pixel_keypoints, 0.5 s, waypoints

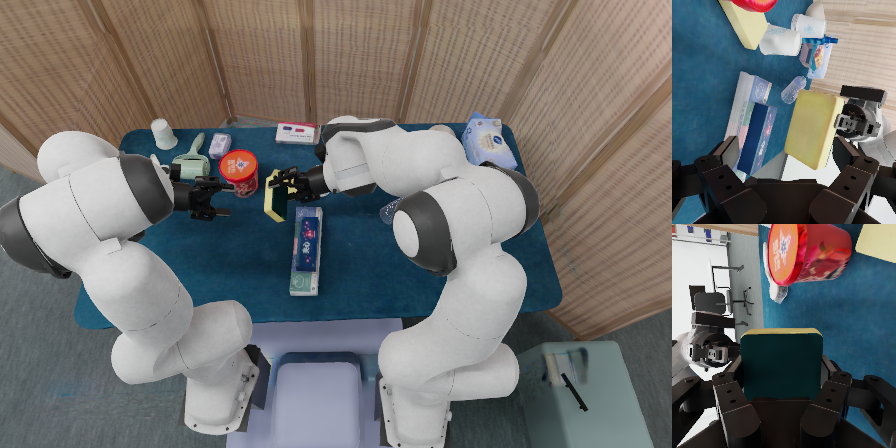R -154 -90 1126, -90 21 39, 44 44 78, 64. L -286 -63 1115, 91 6 40, 34 -66 -67, 85. Camera 1141, 1 -48 -88

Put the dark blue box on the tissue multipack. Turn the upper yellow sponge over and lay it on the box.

R478451439453481511475487470 L363439454405438535387482478
